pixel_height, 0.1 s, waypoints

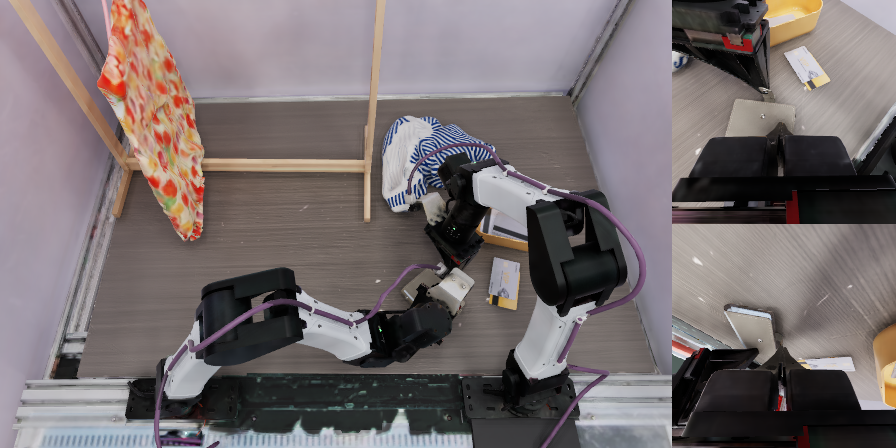R 207 920 413, -21 97 -15, 76 26 60, 0. L 187 921 340, 63 44 64, 72 -3 -69, 0. Camera 960, -2 87 50, 100 3 0

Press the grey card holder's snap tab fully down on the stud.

R448277044499501500500 L440308030498500505500
